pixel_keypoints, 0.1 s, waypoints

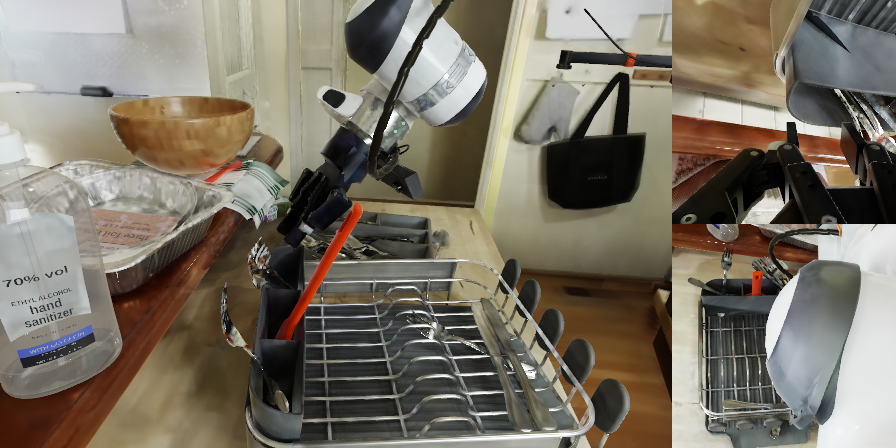R -65 13 613, -61 79 6, 38 36 -85, 38. Camera 472, 3 -89 -45

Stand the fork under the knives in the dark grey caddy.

R533426474493536473502549489
